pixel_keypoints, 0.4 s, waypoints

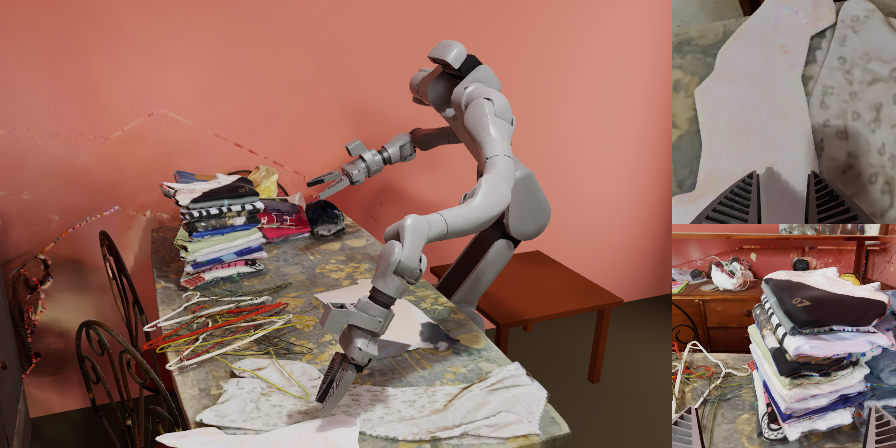R -67 -112 2140, -88 44 -17, -34 -33 88, 119. L -23 371 1365, -46 88 10, -28 -26 92, 35. Camera 888, 0 -94 -34

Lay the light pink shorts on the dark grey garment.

R512426500487457502473441498 L516694503486756504494778500
